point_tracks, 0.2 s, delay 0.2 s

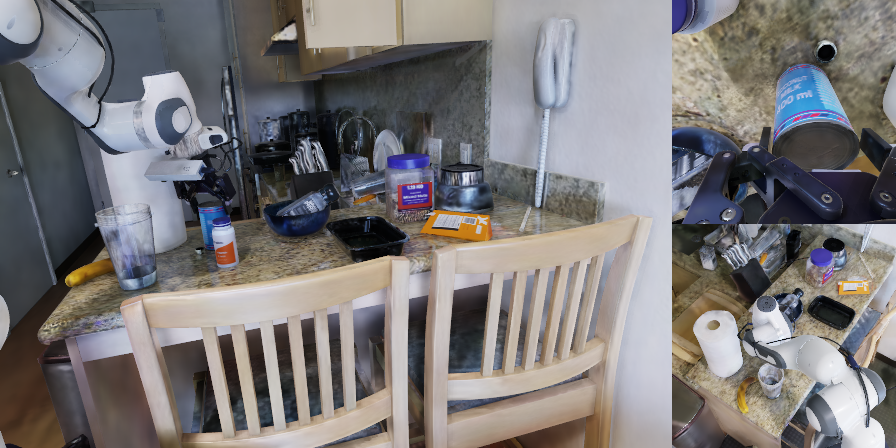R -307 -28 1078, 16 82 55, -95 -3 31, 85. Camera 347, -8 -95 -29
0: (197.3, 170.1, 1.012)
1: (231.7, 213.1, 1.062)
2: (195.5, 212.4, 1.094)

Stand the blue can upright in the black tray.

0: (197.8, 170.7, 1.007)
1: (232.5, 213.8, 1.057)
2: (196.2, 213.1, 1.090)
